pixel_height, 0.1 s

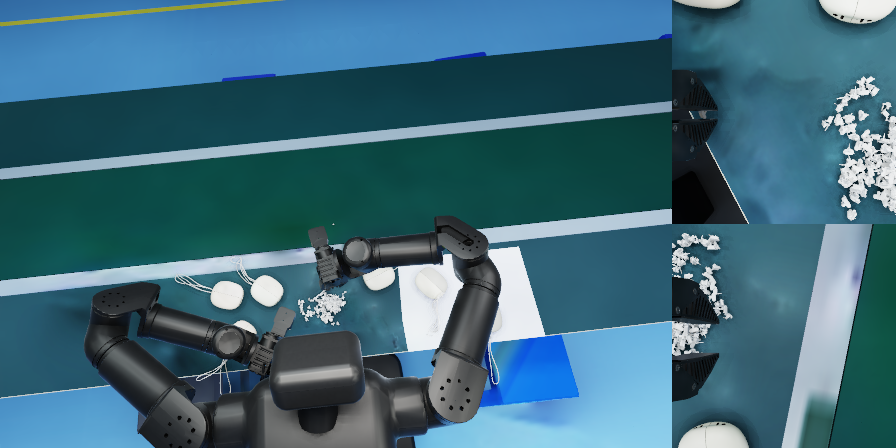R -29 1204 283, 0 100 1, 96 0 29, 28. L -172 1228 72, 1 100 0, 93 -1 -38, 8. Camera 1270, -2 93 37, 100 2 0

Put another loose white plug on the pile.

R333272068504499501501 L286355042500500500492
